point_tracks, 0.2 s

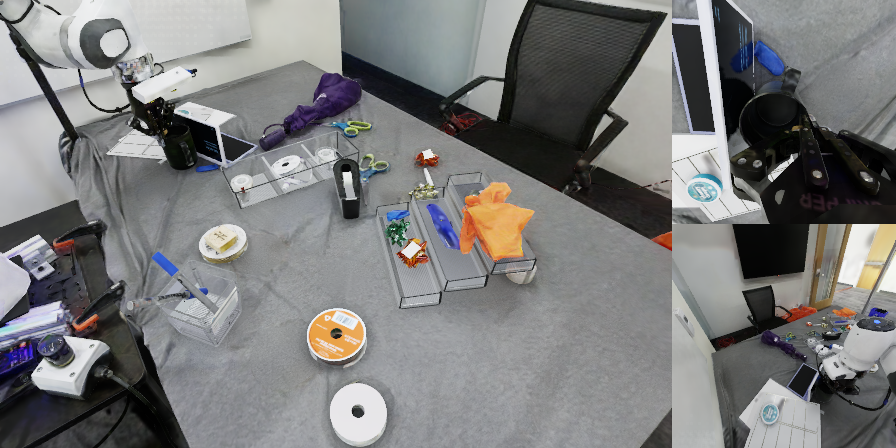R -447 -214 1024, 5 73 68, -57 58 -58, 5. Camera 613, -5 -73 -68
0: (144.1, 96.2, 0.943)
1: (165.7, 138.5, 1.032)
2: (157.8, 142.9, 1.017)

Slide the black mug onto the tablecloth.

0: (138.6, 95.1, 0.931)
1: (160.3, 138.4, 1.018)
2: (153.7, 142.0, 1.006)
